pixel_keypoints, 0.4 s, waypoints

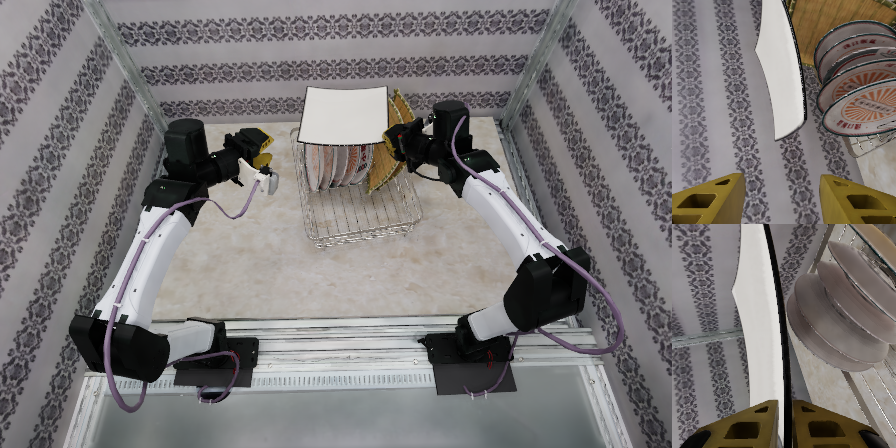R 116 -194 844, -61 -35 71, 31 71 63, 4. L -144 -159 778, 66 -43 62, -20 69 69, 36. Camera 939, -2 -51 -86

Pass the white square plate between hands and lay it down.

R592389485546364481549374477 L384415500431401497433372503
